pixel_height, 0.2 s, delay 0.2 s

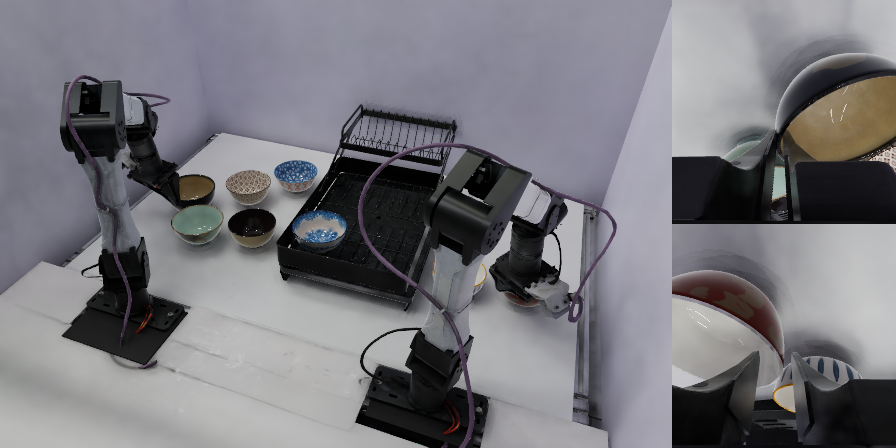R 356 763 809, 16 98 11, -84 19 -50, 29. L -405 755 1106, 6 98 18, 50 -18 85, 7. Camera 820, 0 60 80, 100 0 0

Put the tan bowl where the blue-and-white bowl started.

R509287054499502500501 L173200065500500500493
